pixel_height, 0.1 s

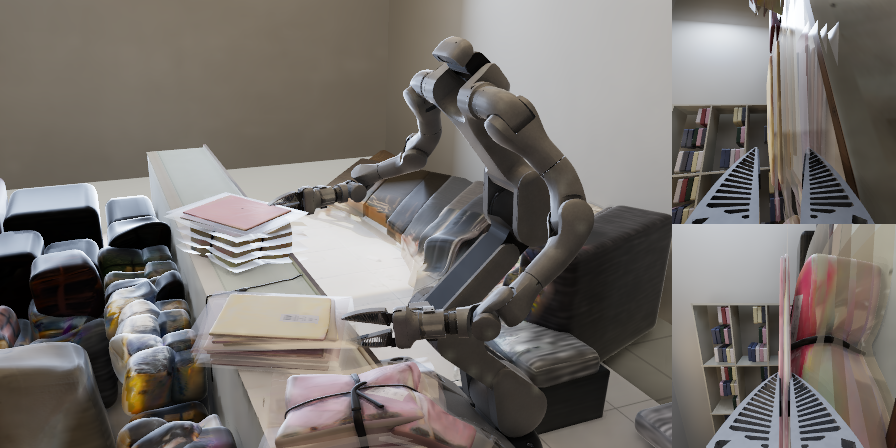R -225 770 2284, -87 2 -50, 2 100 1, 10. L 34 838 1524, -98 15 14, 15 99 -2, 59. Camera 918, 0 34 94, 100 0 0

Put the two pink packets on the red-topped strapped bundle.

R272207149500500500490 L350329080500500500501
